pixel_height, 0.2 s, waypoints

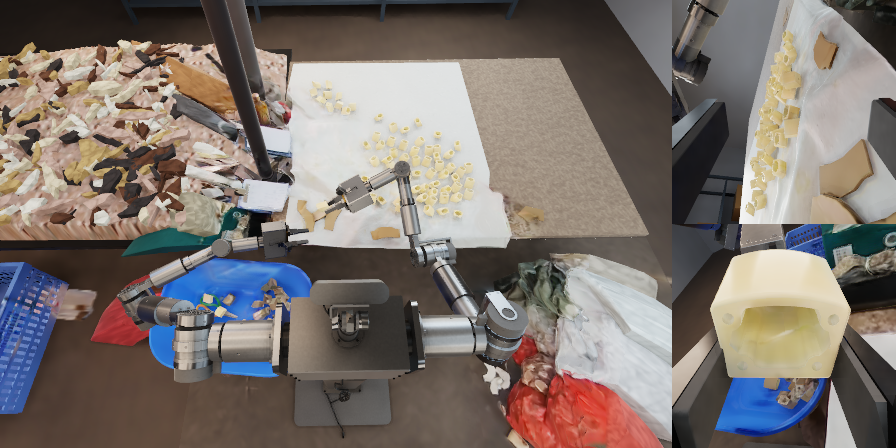R -34 1050 631, -88 31 -35, -20 43 88, 32. L -120 1144 562, 96 15 22, -8 95 -30, 53. Camera 1518, 0 88 47, 100 0 0

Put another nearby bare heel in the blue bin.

R327208468500500500494 L314213466490483463499
